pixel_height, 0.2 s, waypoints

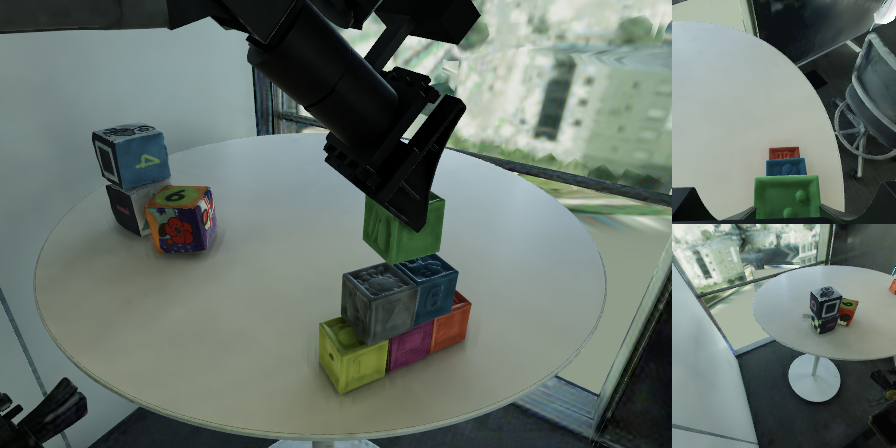R 64 191 372, 68 66 33, 44 0 -90, 45. Camera 374, 1 49 87, 100 -2 0

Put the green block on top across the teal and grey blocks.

R404229164499496504488
